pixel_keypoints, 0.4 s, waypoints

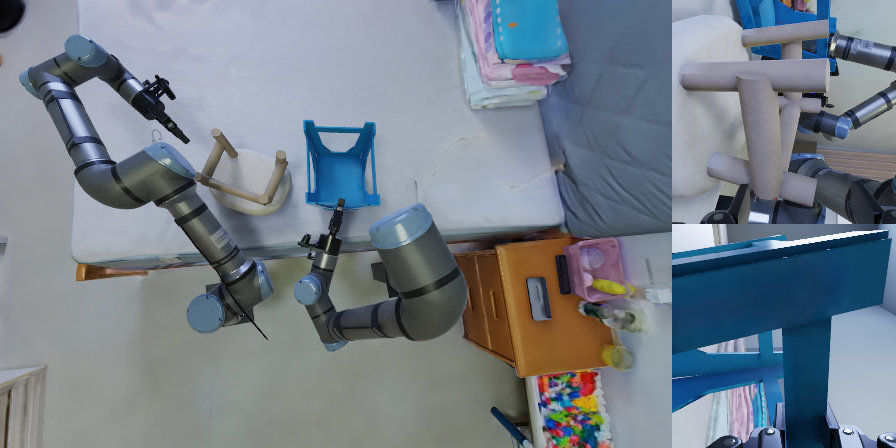R 17 -70 896, 27 -96 -4, 4 5 -100, 26. L -500 -283 907, 72 69 12, 21 -4 -98, 71. Camera 1598, 4 -14 -99

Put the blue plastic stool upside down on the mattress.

R495521505505468491505469520 L320332500344365506352377495
